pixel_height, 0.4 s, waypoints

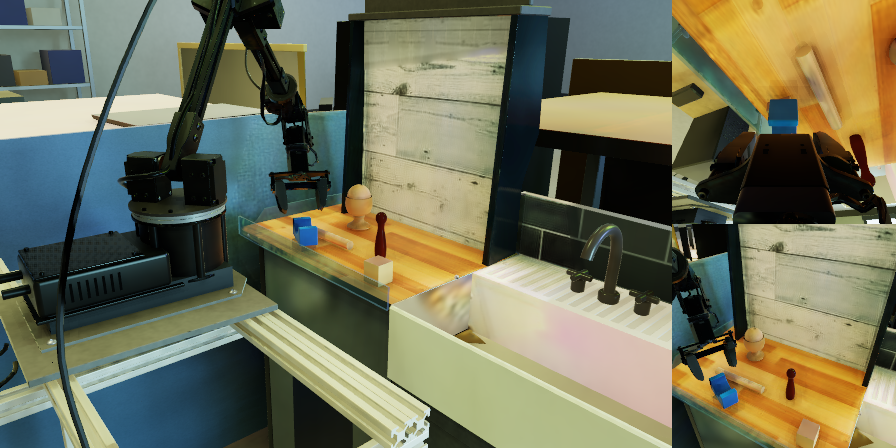R -55 257 869, 10 86 -50, 97 2 22, 55. Camera 324, 0 32 95, 100 0 0

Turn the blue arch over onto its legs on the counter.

R305219041502501499461
